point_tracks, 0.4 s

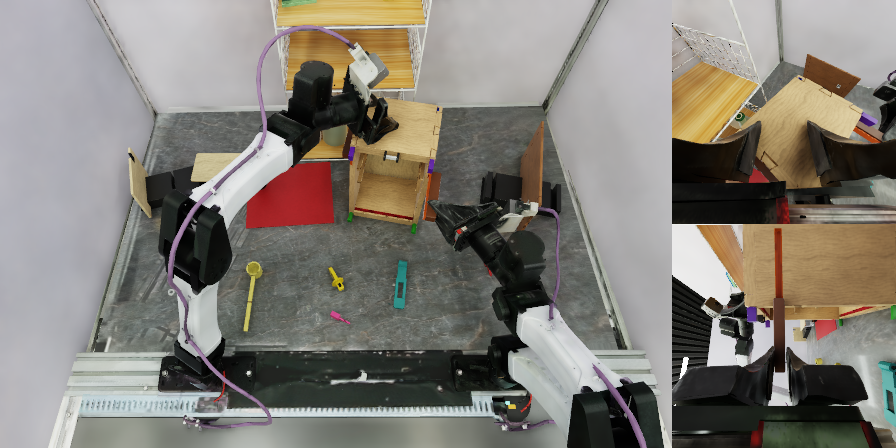R 200 -34 871, -47 -76 45, 2 50 87, 17. L 99 -227 897, 86 -31 40, 48 77 -42, 69. Camera 955, -3 -50 -87
0: (475.3, 254.8, 0.817)
1: (439.4, 201.7, 0.855)
2: (436.1, 211.7, 0.887)
10: (333.5, 125.2, 0.849)
11: (396.4, 126.7, 0.878)
12: (373.3, 97.5, 0.916)

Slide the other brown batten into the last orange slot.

0: (476.2, 248.1, 0.823)
1: (439.9, 197.9, 0.868)
2: (438.1, 203.5, 0.886)
10: (333.4, 128.9, 0.859)
11: (395.5, 133.0, 0.889)
12: (373.1, 103.8, 0.929)
